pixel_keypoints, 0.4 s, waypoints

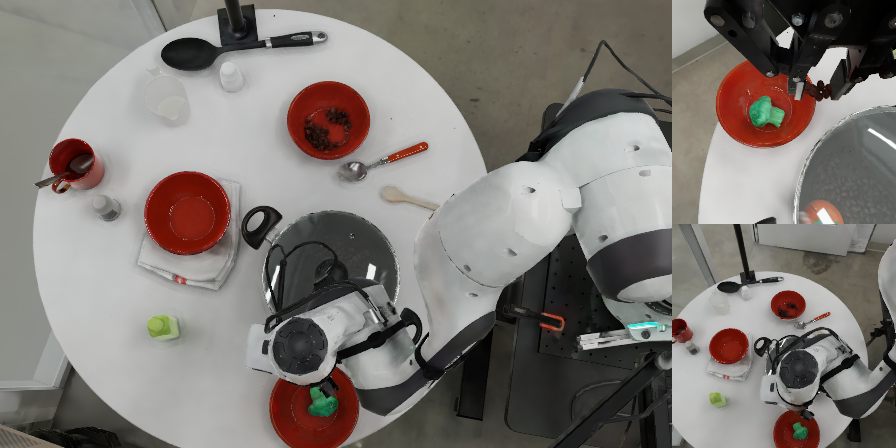R -43 232 1244, 1 24 97, -59 -78 19, 31. Camera 1437, 1 -21 -98

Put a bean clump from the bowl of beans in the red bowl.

R466789558472792556465778550
